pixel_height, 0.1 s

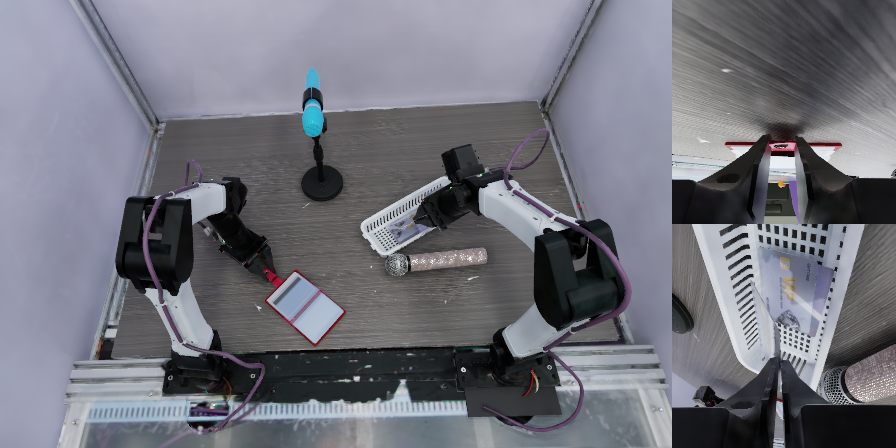R 149 868 521, -25 89 37, 47 45 -76, 2. L -212 939 425, 25 94 -22, 66 0 75, 19. Camera 953, -4 86 51, 100 5 0

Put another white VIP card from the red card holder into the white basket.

R418218070504500501498 L266273015499500500481
